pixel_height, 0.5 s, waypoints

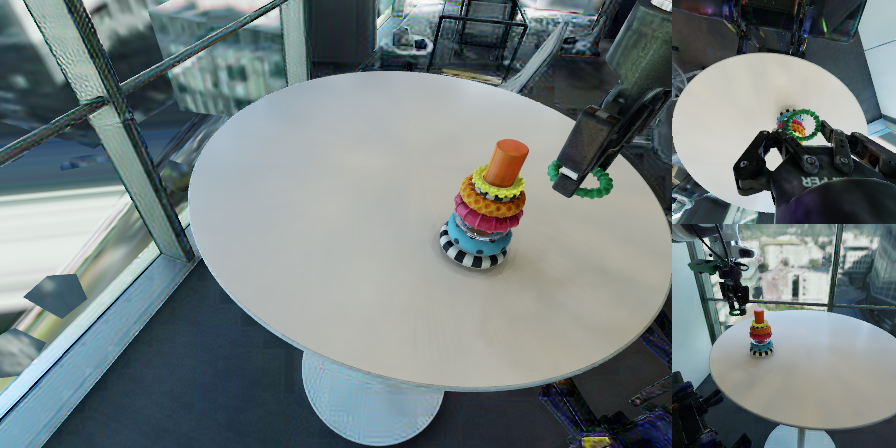R 271 241 310, 0 100 3, -80 1 -59, 63. Camera 449, 1 72 70, 100 -1 0

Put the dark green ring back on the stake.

R540113246497500500485
